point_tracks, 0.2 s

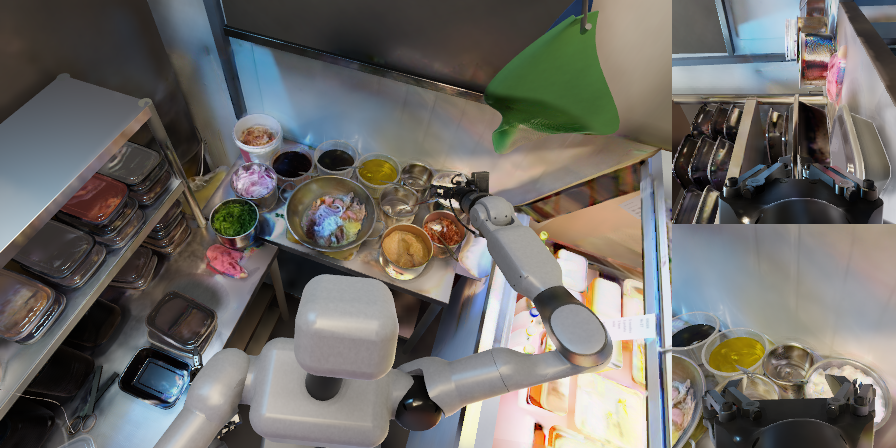R 347 -131 1253, -17 -36 92, 98 -13 13, 88. L -410 363 1136, -30 -83 48, -5 51 86, 7. Camera 1276, 3 -54 -84
0: (460.6, 194.1, 1.143)
1: (427.5, 185.2, 1.246)
2: (459.2, 181.4, 1.260)
10: (201.3, 390.4, 1.079)
11: (197.1, 349.2, 1.148)
12: (194.7, 347.0, 1.125)

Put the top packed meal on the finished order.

10: (202.4, 391.4, 1.086)
11: (197.7, 350.3, 1.153)
12: (195.9, 348.6, 1.136)
